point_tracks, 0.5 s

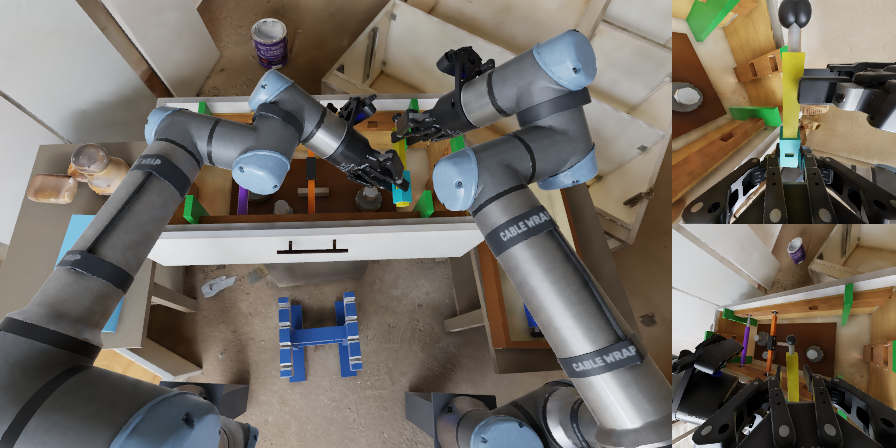R 137 -175 698, -53 11 84, 85 2 53, 38. L 126 -76 697, 77 44 46, 56 -10 -82, 28. Camera 1476, 2 -37 -93
0: (451.3, 115.6, 0.597)
1: (392.6, 135.5, 0.683)
2: (414.0, 140.0, 0.713)
10: (354.2, 154.6, 0.641)
11: (406.8, 184.0, 0.677)
12: (390.1, 188.6, 0.716)

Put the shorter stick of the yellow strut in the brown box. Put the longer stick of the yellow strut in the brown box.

0: (447.7, 117.7, 0.603)
1: (390.1, 137.3, 0.689)
2: (411.4, 141.7, 0.720)
10: (354.2, 154.6, 0.641)
11: (401.7, 185.3, 0.688)
12: (394.7, 187.2, 0.705)
